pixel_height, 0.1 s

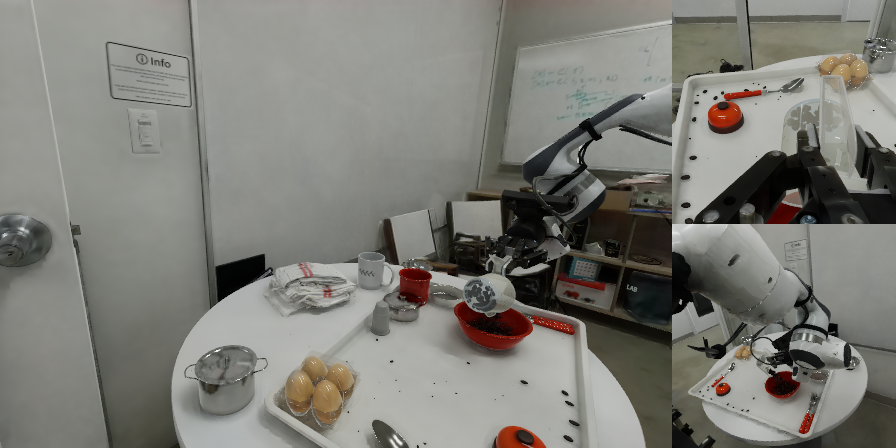R 348 244 639, -70 32 -64, -67 0 74, 25. Camera 437, 1 25 97, 100 -3 0

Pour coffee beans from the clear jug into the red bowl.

R499266191492502508476
